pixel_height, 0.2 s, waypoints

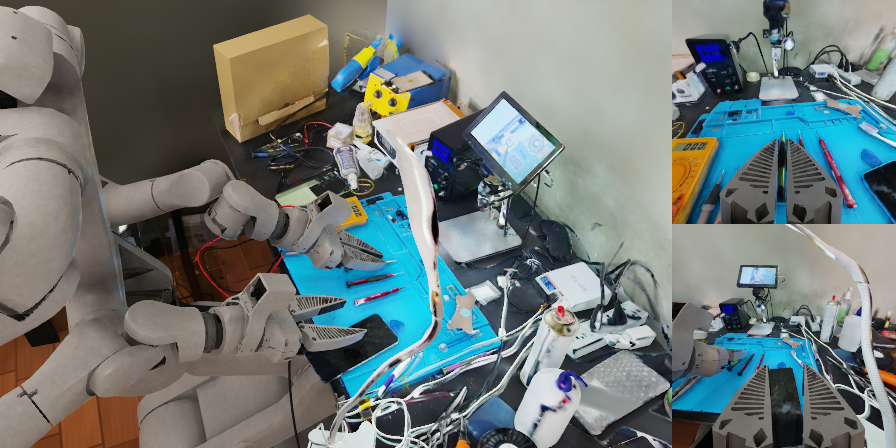R 19 812 595, 80 44 41, 46 0 -89, 59. L 84 900 804, 76 62 21, 26 1 -97, 13. Camera 920, 0 70 71, 100 0 0

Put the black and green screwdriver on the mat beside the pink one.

R347319108500500500501 L377260019499500500512
